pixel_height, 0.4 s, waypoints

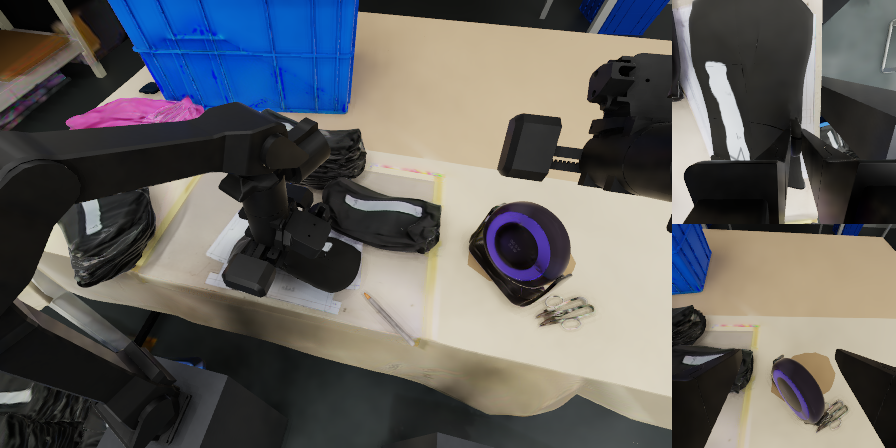R 274 267 287, 18 64 74, 97 -1 -23, 86. L -99 464 262, -3 100 -4, -31 -5 -95, 7. Camera 543, -1 81 58, 100 1 0

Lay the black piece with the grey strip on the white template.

R570157276500500500501 L279263071500498500493
